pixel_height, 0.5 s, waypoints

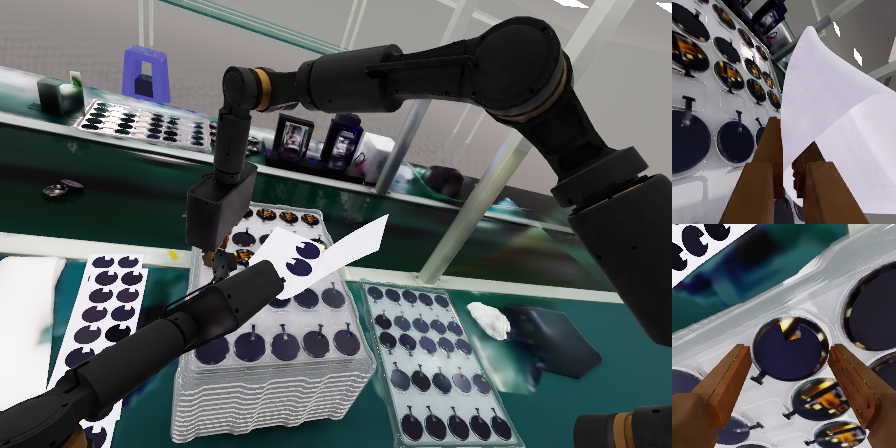R -87 402 429, 1 100 -1, 18 1 98, 43. L 5 341 337, 46 21 87, 57 -82 -10, 3. Base. Head -40 41. Camera 577, 18 54 82, 95 -31 0

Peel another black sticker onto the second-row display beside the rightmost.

R224234225500500500499 L266276235500499500497 B500500500
